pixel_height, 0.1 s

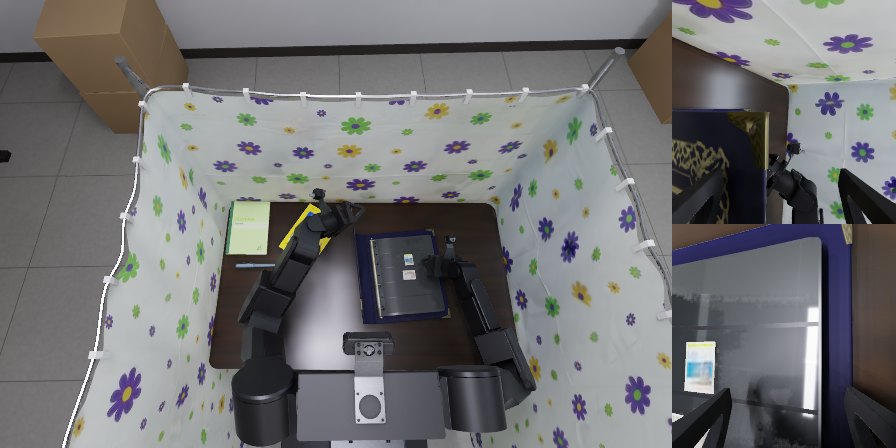R 322 1257 401, -34 82 45, 94 33 10, 69. L 43 1002 466, 76 45 47, 49 -87 5, 71. Camera 1289, -1 92 40, 100 1 0

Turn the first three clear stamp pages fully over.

R431263026498501501501 L355215287500500500499
